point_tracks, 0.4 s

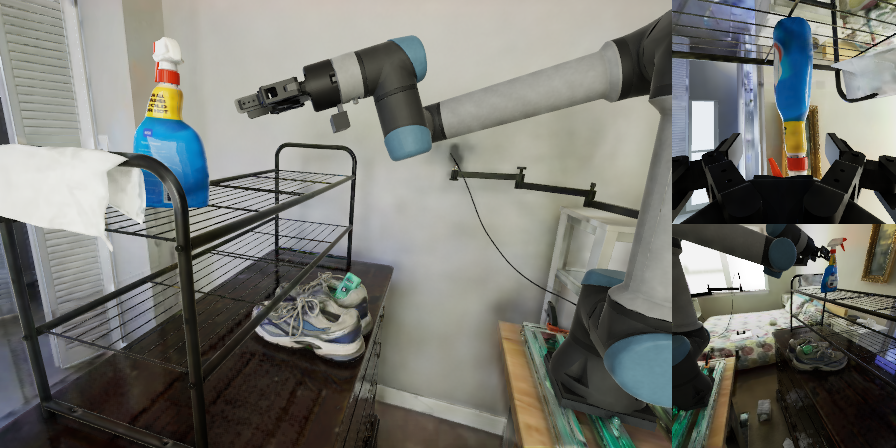R -149 -195 552, -96 28 1, 5 22 -98, 74. Camera 447, 5 -96 -26
0: (315.7, 88.4, 0.550)
1: (253.3, 112.2, 0.597)
2: (241.5, 105.0, 0.506)

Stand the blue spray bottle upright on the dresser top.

0: (293.8, 72.8, 0.539)
1: (231.8, 95.9, 0.587)
2: (215.7, 88.8, 0.496)
